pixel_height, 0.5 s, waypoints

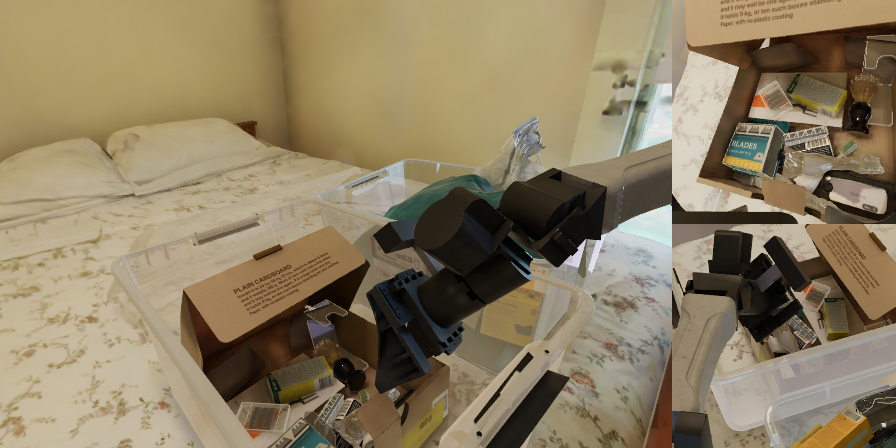R 64 359 343, -68 71 18, 54 32 78, 68. Camera 462, -1 42 91, 100 3 0

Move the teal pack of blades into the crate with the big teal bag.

R378386087499483507470
